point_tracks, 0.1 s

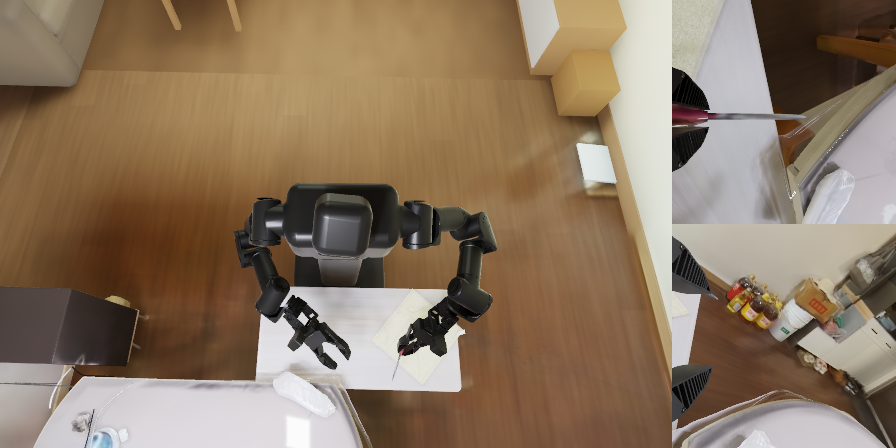R 20 460 1301, 68 73 1, -67 61 42, 59. L 236 449 1393, -58 67 46, -81 -55 -21, 14. Camera 1595, 0 -33 -94
0: (317.6, 335.6, 1.300)
1: (350.2, 356.2, 1.284)
2: (334.1, 367.4, 1.318)
10: (425.1, 331.5, 1.338)
11: (398.3, 347.4, 1.390)
12: (405.7, 352.1, 1.397)

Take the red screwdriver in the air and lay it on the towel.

0: (317.4, 335.6, 1.300)
1: (350.0, 356.3, 1.284)
2: (333.8, 367.4, 1.318)
10: (435.3, 324.5, 1.356)
11: (410.8, 337.5, 1.427)
12: (415.1, 340.5, 1.429)
